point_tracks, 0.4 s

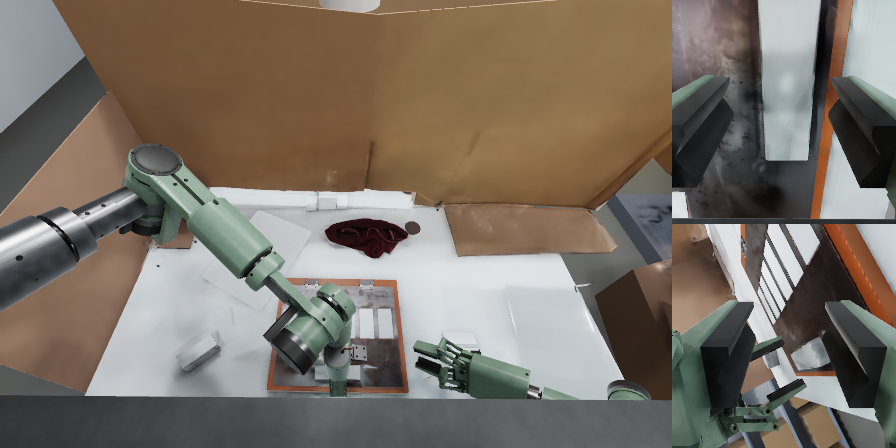R 181 277 674, -80 -11 59, 18 89 41, 35. L 4 308 685, 1 62 79, 2 79 -62, 49. Base. Head 0 52. Camera 783, 0 -62 -78
0: (482.8, 378.6, 0.602)
1: (420.9, 346.2, 0.662)
2: (422.8, 365.1, 0.685)
10: (337.3, 350.7, 0.590)
11: (338.1, 385.6, 0.663)
12: (337.4, 351.2, 0.706)
base: (0.000, 0.000, 0.000)
head: (0.000, 0.899)

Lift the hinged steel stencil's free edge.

0: (483.1, 377.7, 0.601)
1: (421.1, 345.1, 0.661)
2: (422.8, 364.3, 0.684)
10: (337.3, 350.9, 0.590)
11: (338.1, 386.3, 0.662)
12: (337.5, 351.0, 0.706)
base: (0.000, 0.000, 0.001)
head: (0.000, 0.898)
